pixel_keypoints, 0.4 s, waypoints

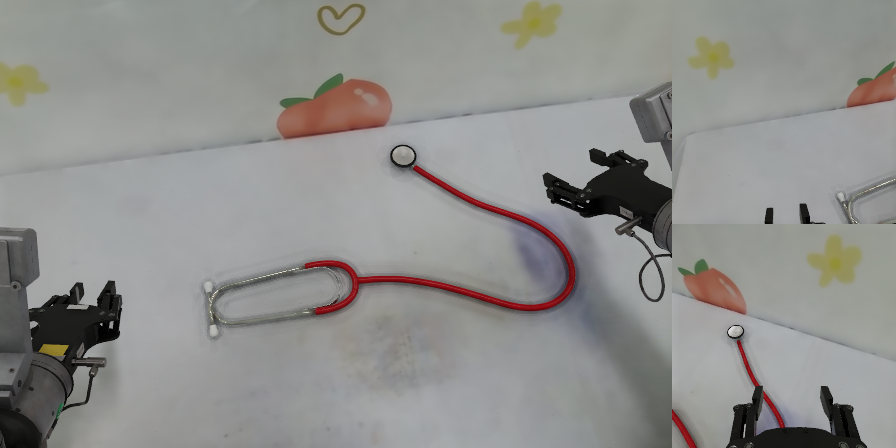R 275 -61 804, -39 -38 84, 88 -43 21, 58. L -260 74 751, 2 -44 90, 100 2 -1, 27. Camera 827, 0 -46 -89

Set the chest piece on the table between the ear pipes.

R668444609584428597629387598 L341770553370662548332670544
